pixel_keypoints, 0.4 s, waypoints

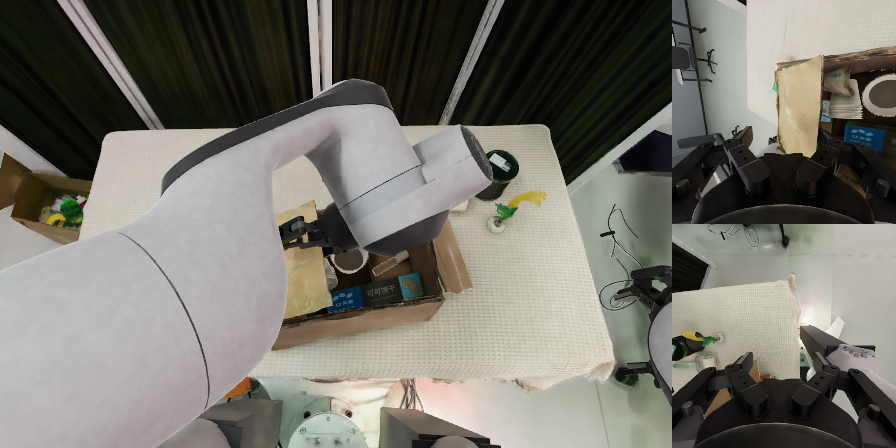R 410 150 544, 0 37 93, -7 93 -37, 85. L -63 45 635, -66 37 65, 74 13 66, 85. Camera 863, 0 -36 -93

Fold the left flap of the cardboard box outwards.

R861640500784604500800719500 L414492345430541387358542416
